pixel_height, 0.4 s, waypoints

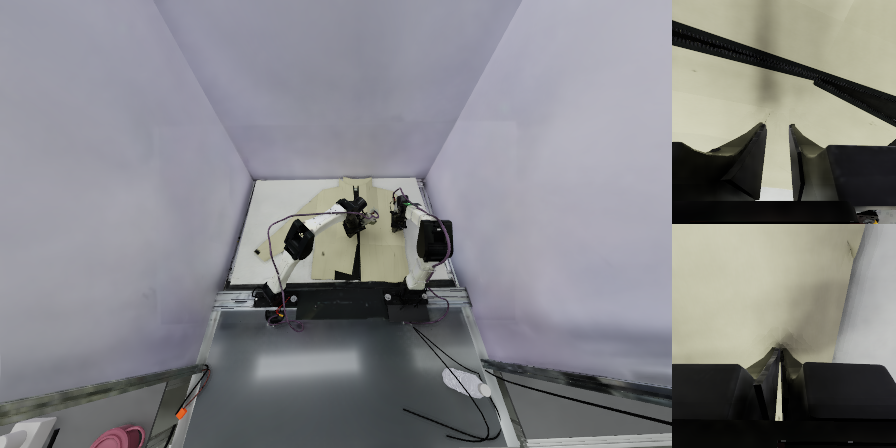R 317 925 513, 1 96 28, 100 1 -9, 0. L 71 890 469, 30 95 3, 29 -6 -96, 22. Camera 959, -1 86 51, 100 1 0

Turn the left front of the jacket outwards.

R394232017496503499500 L355232064505502502499
